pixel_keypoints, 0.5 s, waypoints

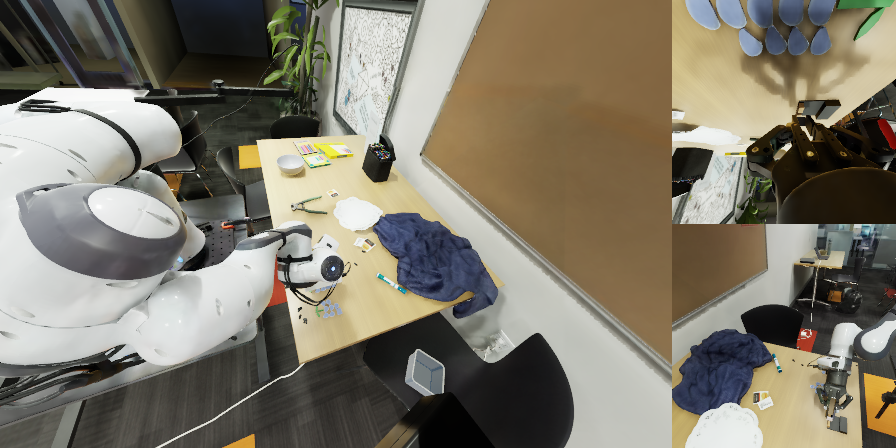R -116 125 857, -31 3 95, -94 16 -31, 21. Camera 754, 10 -68 -73

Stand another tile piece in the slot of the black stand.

R481551500476545496472547503
